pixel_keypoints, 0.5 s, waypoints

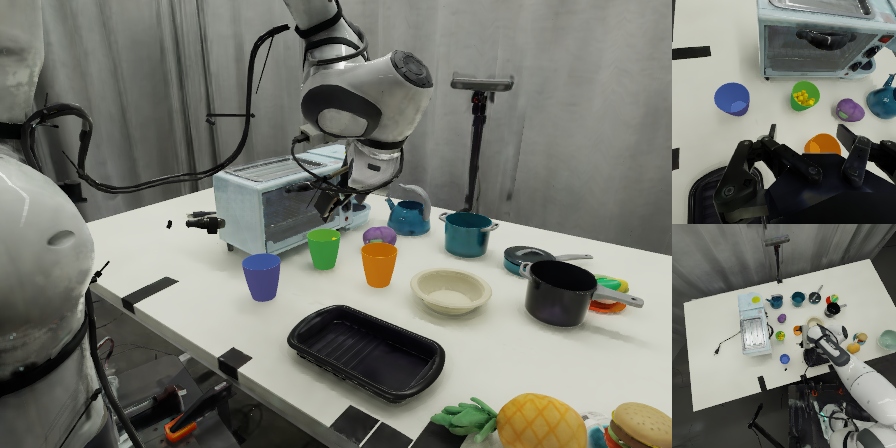R 10 -26 846, -28 53 80, 75 -40 52, 87. Camera 466, -1 -93 -37

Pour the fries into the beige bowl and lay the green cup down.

R522450575480504576523487564
